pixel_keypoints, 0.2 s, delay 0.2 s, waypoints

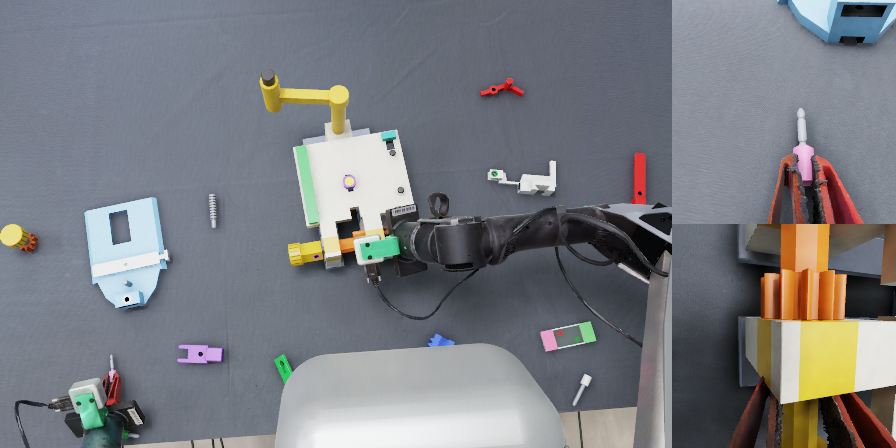R 89 24 993, -36 -2 93, -18 -98 -9, 18. L -374 264 984, -16 -61 78, 98 -20 5, 10. Camera 1035, 0 -26 -97

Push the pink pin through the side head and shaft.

R589525501555535501552506502 L263833481279733482268737483
